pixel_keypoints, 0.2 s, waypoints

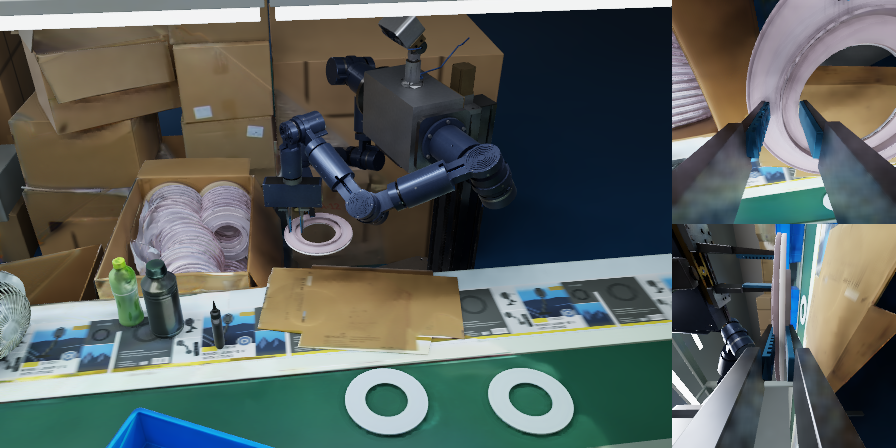R -72 -23 1911, 20 55 -81, 1 83 56, 9. L -116 11 1834, 2 82 57, 100 1 -6, 28. Base. Camera 1201, 0 -83 -56

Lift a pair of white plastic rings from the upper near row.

R470458500476484501477493499 L458453500465506501455506500 B500500500
